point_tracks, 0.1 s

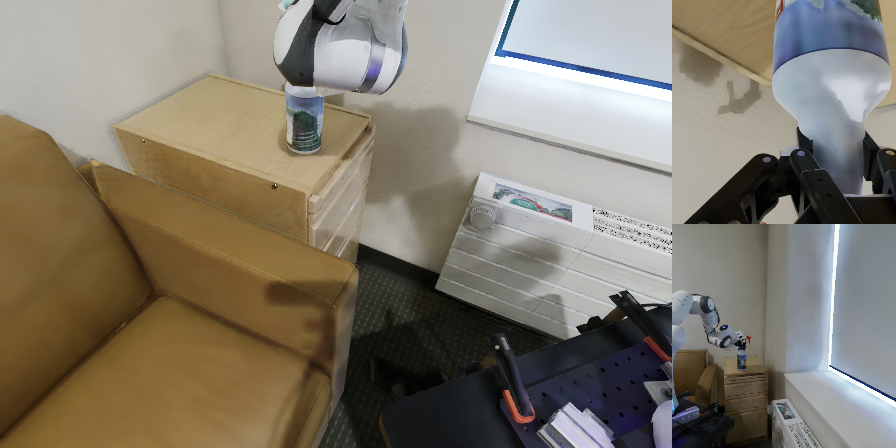R -66 -332 750, -40 -2 92, -88 29 -38, 36. Camera 483, 5 -72 -70
0: (326.1, 41.7, 0.640)
1: (316.7, 65.5, 0.761)
2: (292.5, 68.8, 0.740)

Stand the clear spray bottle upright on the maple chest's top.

0: (326.0, 44.9, 0.645)
1: (324.7, 67.1, 0.772)
2: (284.1, 73.4, 0.737)
